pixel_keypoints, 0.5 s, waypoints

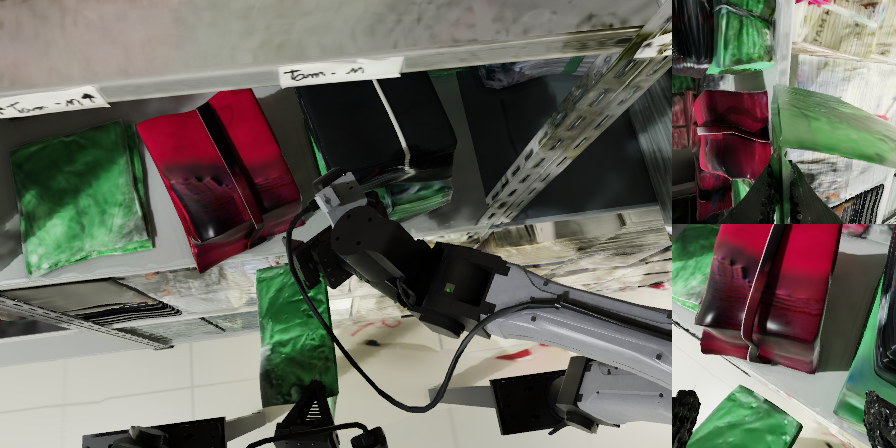R -26 2 681, -58 -32 75, 76 -54 36, 94. L -27 223 671, 9 -69 72, 15 72 67, 9. Camera 824, 0 -32 -95

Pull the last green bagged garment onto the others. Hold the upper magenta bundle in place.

R658571449555572469609479453 L436877394466734379465726381
